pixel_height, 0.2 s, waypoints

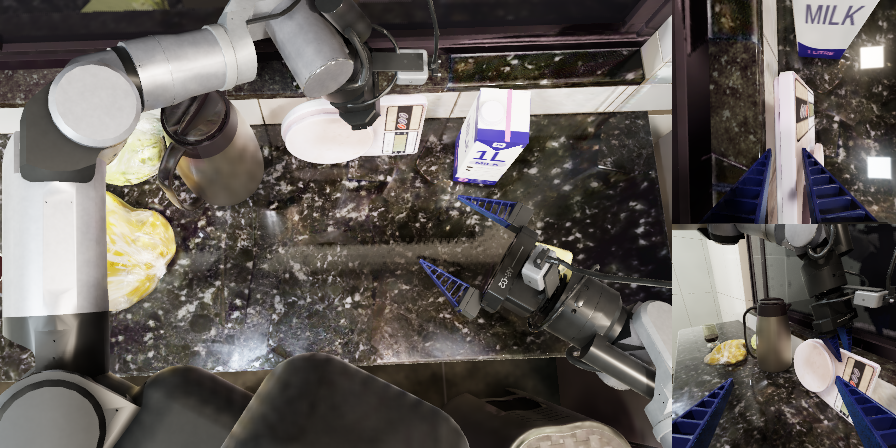R 148 834 188, -85 -1 52, 52 0 85, 102. L 64 919 412, 40 91 12, 4 11 -99, 32. Camera 1063, 0 97 23, 100 0 0

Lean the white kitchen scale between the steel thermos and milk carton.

R446231228500500500501 L376097147508500501501
